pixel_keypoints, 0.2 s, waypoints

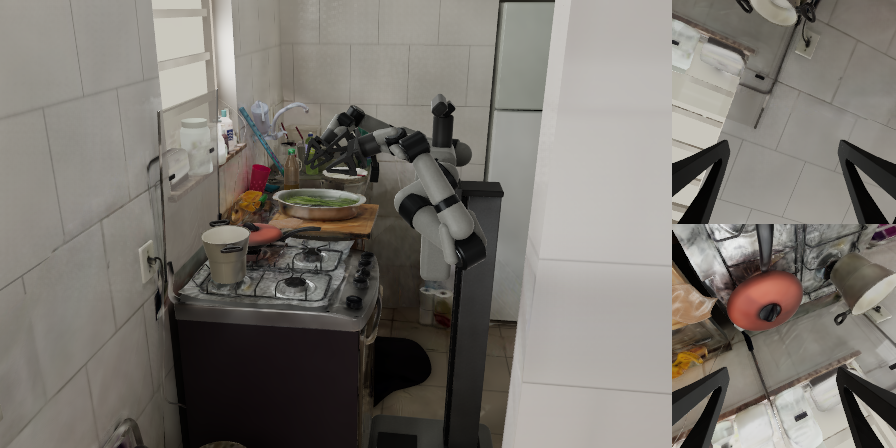R -88 -207 2058, -61 79 6, -19 -7 -98, 89. L -14 -174 1585, -91 29 28, -2 67 -74, 89. Camera 832, 0 -94 -34

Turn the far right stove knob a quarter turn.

R493378494477425495471420495 L537381500494422498495384502
